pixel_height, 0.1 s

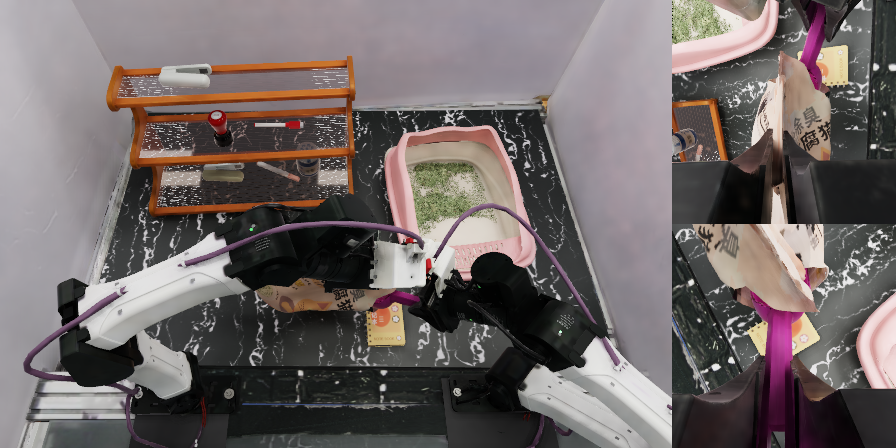R 136 763 290, -74 54 40, 49 3 87, 20. L 38 655 307, 62 75 25, -5 35 -94, 6. Camera 934, -1 86 51, 100 1 0

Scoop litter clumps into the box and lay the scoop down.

R414301171500500502480 L361271274498501503494
